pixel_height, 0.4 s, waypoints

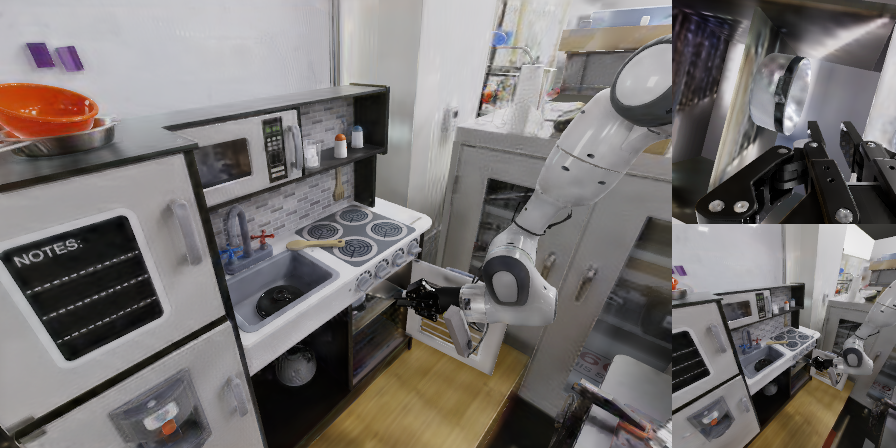R 151 599 660, -82 33 46, -37 -93 0, 21. Camera 732, -2 48 88, 100 4 0

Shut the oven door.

R434274202513474467479
